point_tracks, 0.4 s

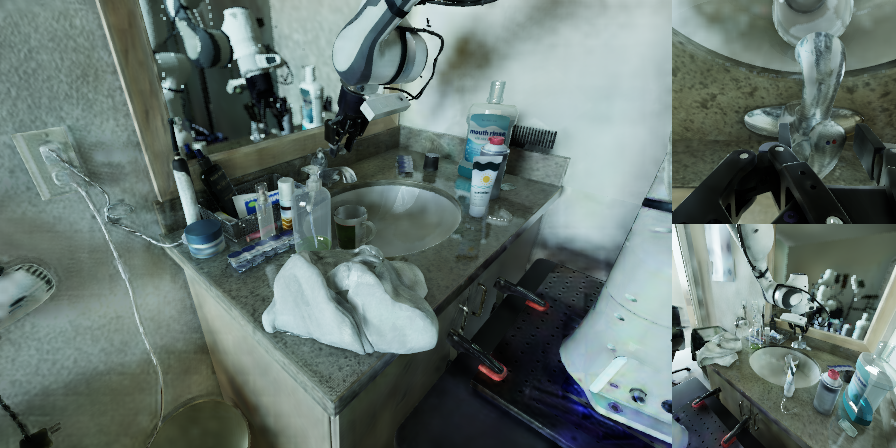R 12 -190 875, -22 70 68, -70 37 -61, 51. Camera 396, -2 -87 -50
0: (352.7, 106.2, 0.793)
1: (350.1, 146.6, 0.896)
2: (330.8, 153.2, 0.854)

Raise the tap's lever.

0: (353.4, 106.8, 0.792)
1: (350.1, 147.4, 0.894)
2: (332.2, 153.6, 0.854)
